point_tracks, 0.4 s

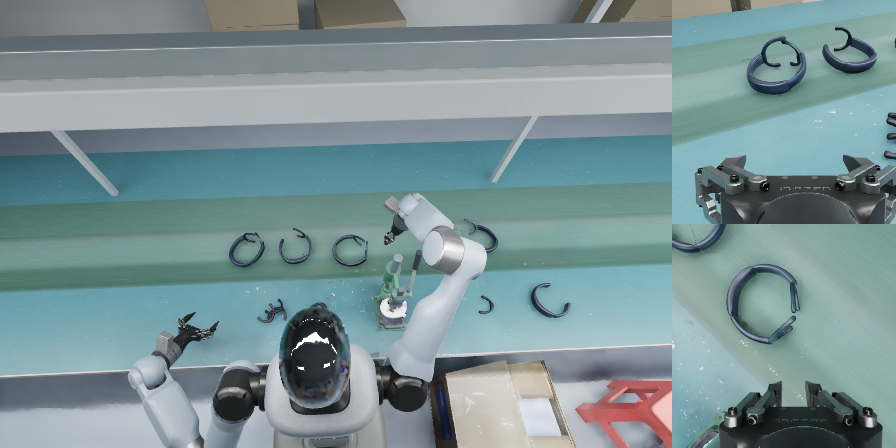R 215 74 1315, -14 44 89, 69 -60 41, 25. L -510 367 1253, 26 -32 91, 94 28 -17, 103. Camera 1360, 0 -55 -84
0: (396.8, 229.5, 1.209)
1: (384.4, 245.1, 1.306)
2: (391.0, 238.4, 1.325)
10: (186.6, 336.1, 1.143)
11: (221.1, 321.9, 1.243)
12: (193.9, 311.5, 1.263)

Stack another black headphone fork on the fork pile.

0: (413.4, 229.5, 1.209)
1: (399.8, 244.7, 1.308)
2: (407.1, 238.4, 1.325)
